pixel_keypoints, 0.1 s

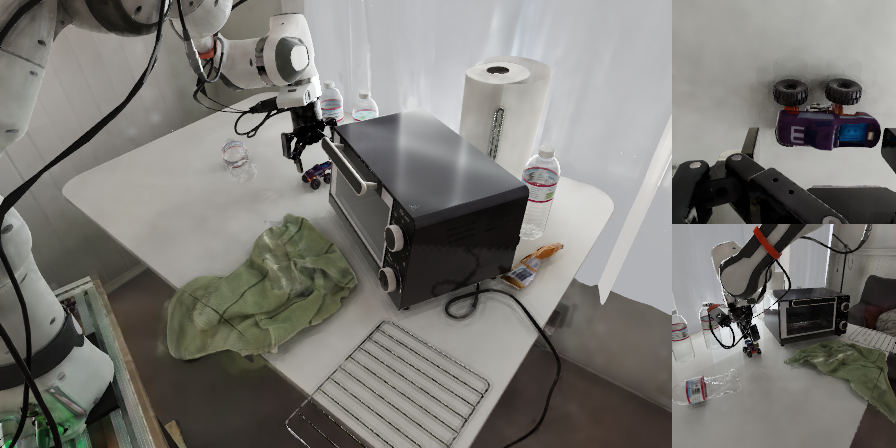R -48 -142 1087, 16 86 48, 83 -38 40, 87. Camera 608, -7 -78 -62

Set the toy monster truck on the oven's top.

R473352511465432512501410511
